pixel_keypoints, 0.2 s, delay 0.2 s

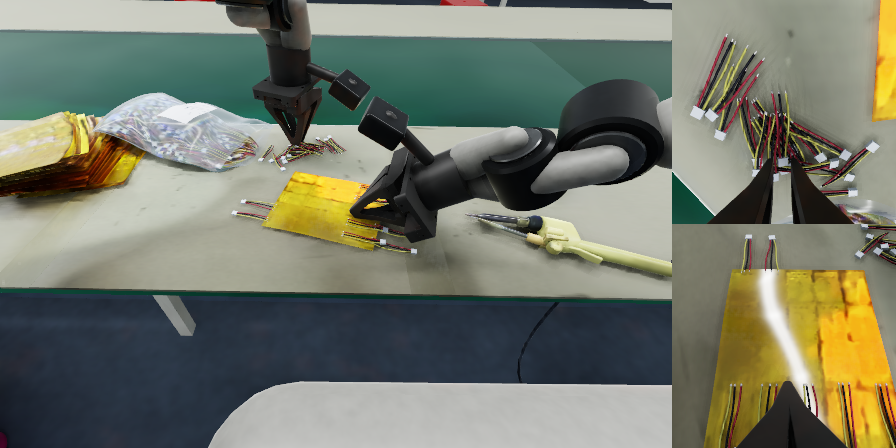R 30 -16 419, -76 27 58, 27 -69 67, 0. L -62 -138 522, 0 70 71, -41 65 -64, 11. Base. Camera 302, 1 -70 -72

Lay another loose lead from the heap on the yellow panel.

R615431500 L454251503455379500466363505 B500500500
